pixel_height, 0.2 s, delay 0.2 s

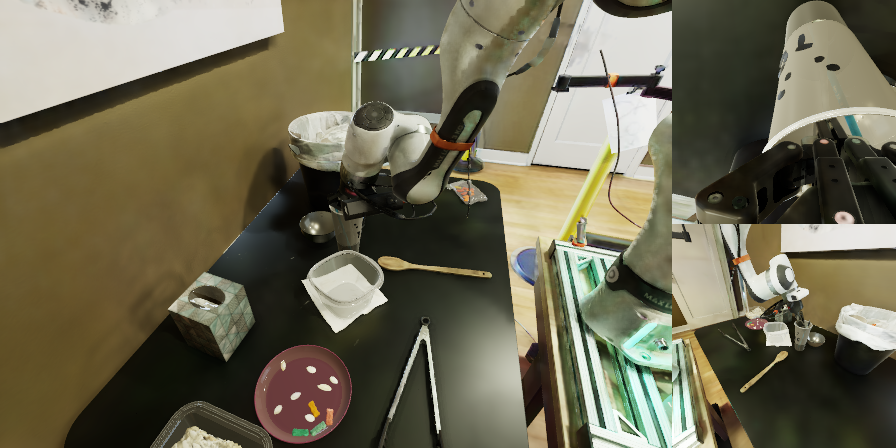R 17 504 723, -13 89 43, -96 -1 -27, 5. Camera 650, -2 60 80, 100 4 0

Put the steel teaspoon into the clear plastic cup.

R346210144503500501510
